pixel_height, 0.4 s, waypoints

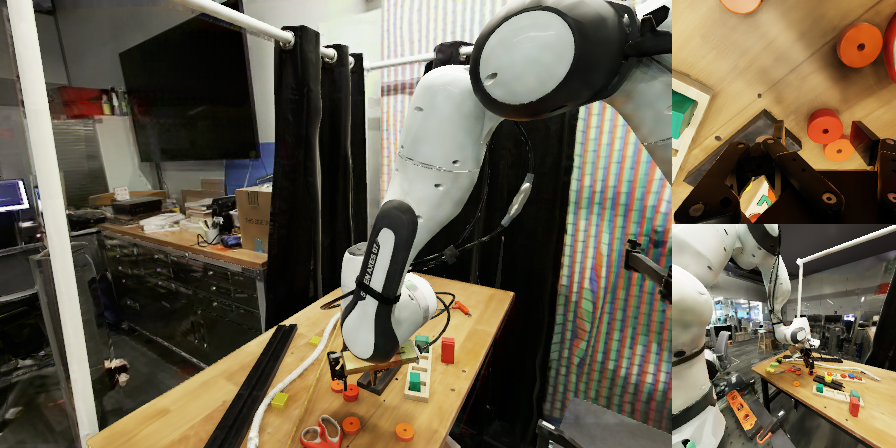R 28 511 627, -4 98 19, -98 0 -22, 58. Camera 561, -1 22 97, 100 5 0

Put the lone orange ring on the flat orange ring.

R391399063486492496499
